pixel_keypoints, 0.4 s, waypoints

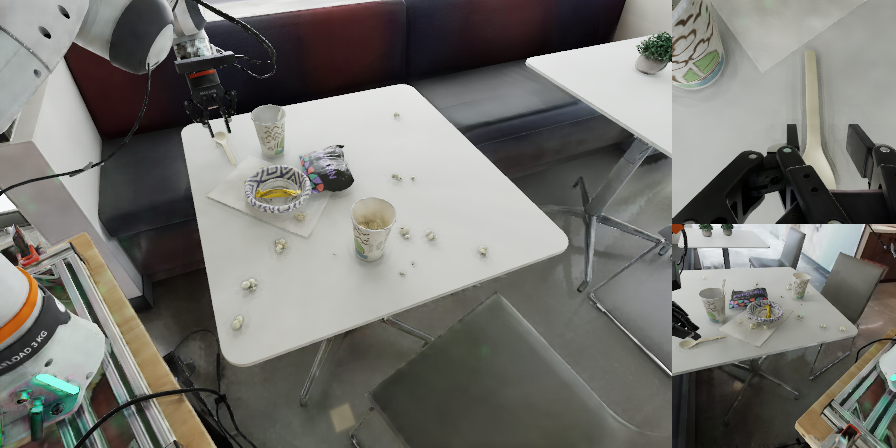R -309 -248 981, 22 91 35, -88 34 -32, 41. Camera 624, 1 -66 -75

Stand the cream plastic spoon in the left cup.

R375314514402377516377386515
